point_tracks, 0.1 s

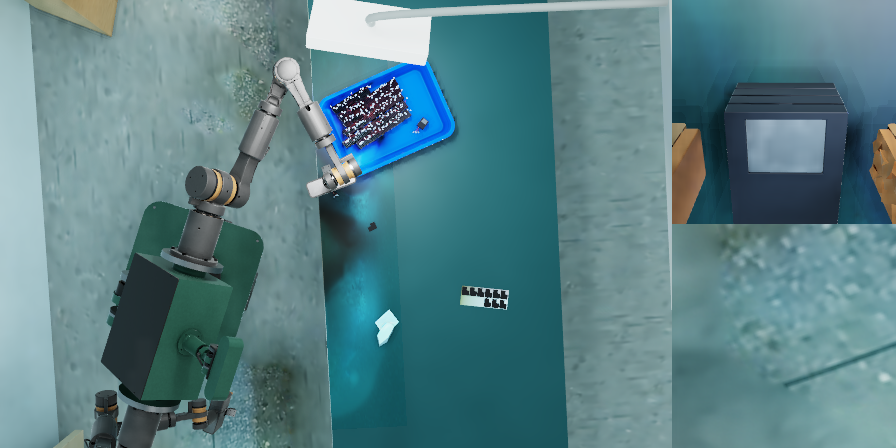R -423 699 2419, 17 2 99, -31 95 3, 72. L -12 -124 1945, 2 -3 100, 94 -34 -3, 37. Base. Camera 1976, -2 3 -100
0: (216.1, 412.5, 2.301)
1: (230.7, 392.8, 2.418)
2: (223.5, 415.0, 2.421)
10: (331.4, 183.0, 1.825)
11: (340.8, 181.3, 1.945)
12: (323.8, 187.5, 1.946)
base: (0.000, 0.000, 0.000)

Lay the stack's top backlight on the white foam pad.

10: (331.4, 183.0, 1.825)
11: (338.1, 182.3, 1.945)
12: (326.5, 186.6, 1.946)
